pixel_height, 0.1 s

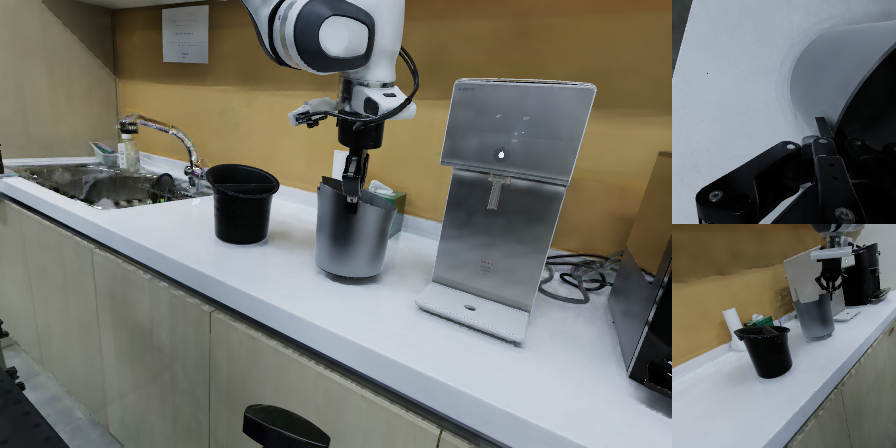R 45 148 627, 3 98 18, 20 -19 96, 5. Camera 310, 3 28 96, 99 -11 0

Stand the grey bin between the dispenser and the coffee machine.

R357199177500502499495
